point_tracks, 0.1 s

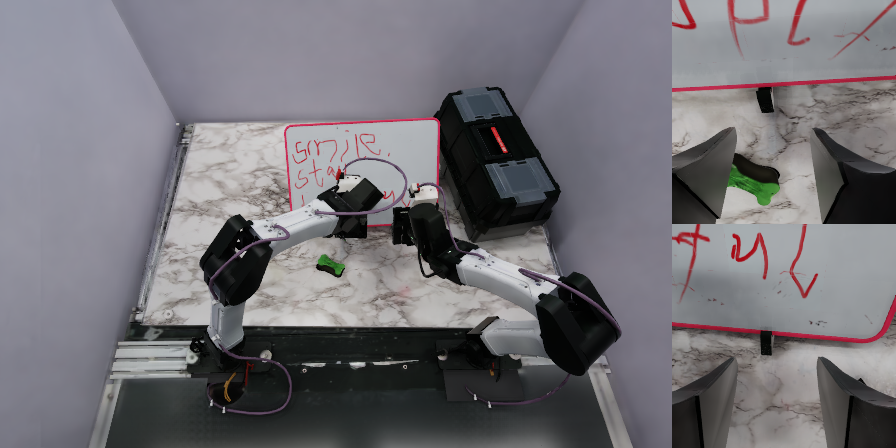R 188 0 978, -14 -48 86, 99 -11 10, 60. L 23 15 1005, 2 -5 100, 100 3 -2, 61. Camera 954, 0 -49 -87
0: (422.5, 248.5, 0.874)
1: (392.1, 225.7, 0.974)
2: (421.3, 222.3, 0.982)
10: (344.5, 232.9, 0.885)
11: (359.4, 229.9, 1.004)
12: (329.8, 229.1, 1.006)

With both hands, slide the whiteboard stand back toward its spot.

0: (413.8, 250.5, 0.890)
1: (387.9, 224.4, 0.989)
2: (417.5, 222.7, 0.993)
10: (342.9, 232.9, 0.882)
11: (355.7, 229.0, 1.003)
12: (326.3, 229.2, 1.001)
